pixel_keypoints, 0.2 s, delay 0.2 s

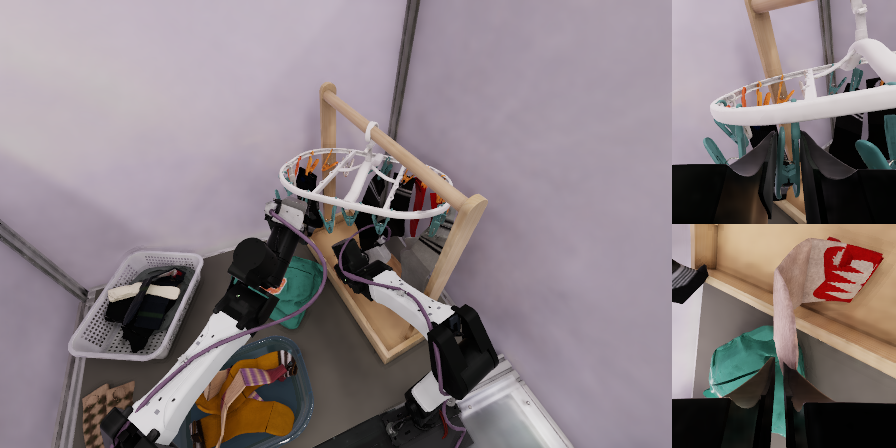R 23 136 914, 0 -7 100, 57 82 6, 4. L -73 -47 653, 32 -87 37, 94 33 -4, 17. Camera 916, 0 -68 -73

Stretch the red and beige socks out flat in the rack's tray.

R498560539496540531499545532 L446541500473472500461466500
